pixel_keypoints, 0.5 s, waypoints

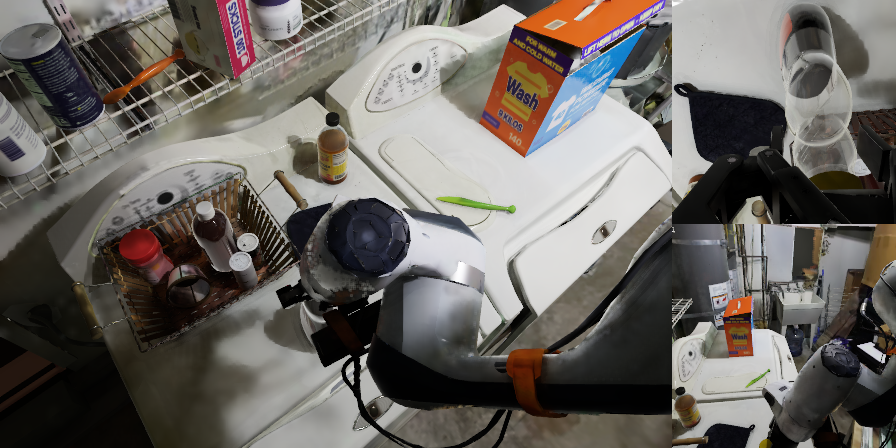R -28 99 680, -15 26 95, -89 39 -25, 53. Camera 813, -1 -55 -84

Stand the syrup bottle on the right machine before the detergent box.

R492575495488587487476596506
